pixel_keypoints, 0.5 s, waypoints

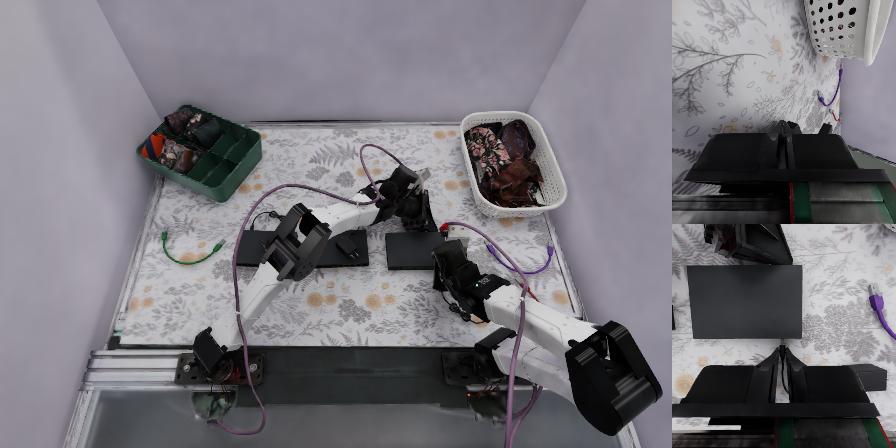R 264 124 1002, 1 -23 97, 100 -2 -1, 9. L 267 9 1081, 81 17 56, 58 -9 -81, 0. Camera 950, -2 -52 -85

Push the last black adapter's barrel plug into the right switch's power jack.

R617598501599569500607569501 L566494500600505500594506500
